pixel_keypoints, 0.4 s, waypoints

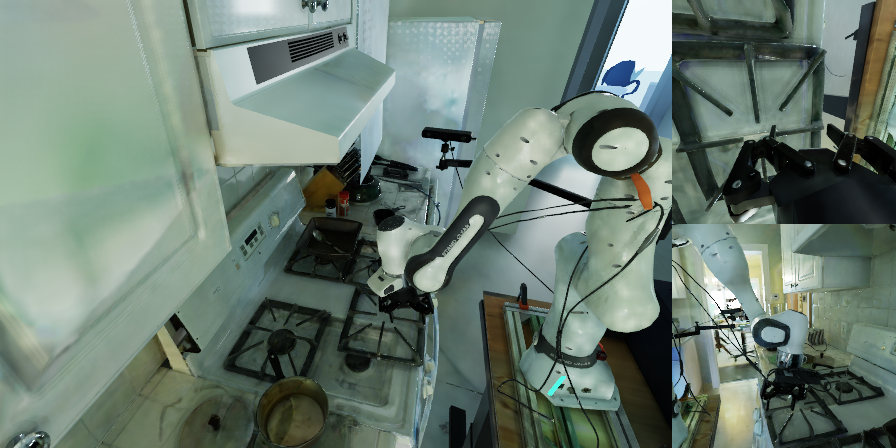R 211 284 991, 23 84 49, 93 -5 -35, 89. Camera 803, 0 -84 -54

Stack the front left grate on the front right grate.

R567602505555647501590650507
